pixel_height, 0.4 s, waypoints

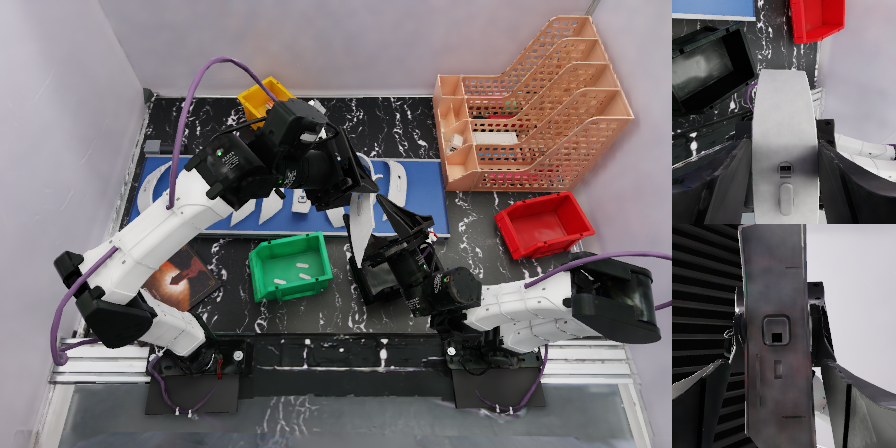R 57 608 362, -46 -37 81, -69 72 -7, 65. L 45 602 399, 65 63 43, 69 -73 4, 45. Camera 946, 1 87 49, 100 -1 0

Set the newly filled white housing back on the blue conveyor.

R374218325498503497501 L352187353501504500455
